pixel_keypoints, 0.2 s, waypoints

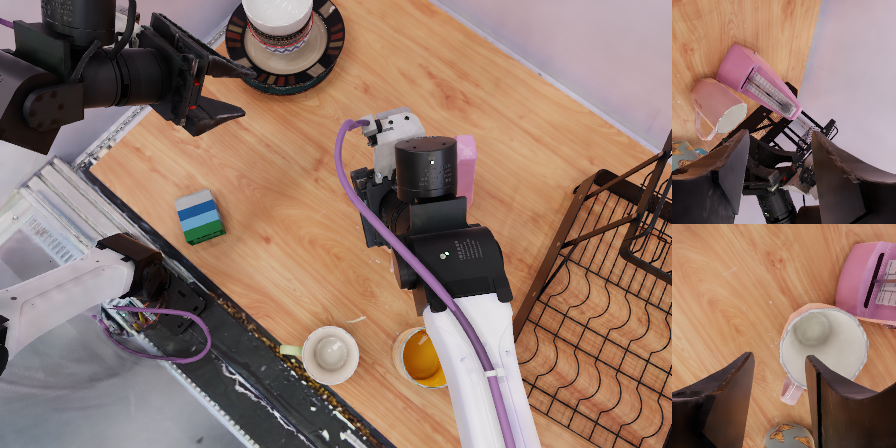R 68 -17 619, -20 -33 92, 95 -28 11, 36. L -121 -165 541, 57 -28 77, 38 -74 -55, 47. Camera 763, 0 -25 -97

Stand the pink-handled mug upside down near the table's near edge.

R576535537531498535565483531 L303332480413278447397352471
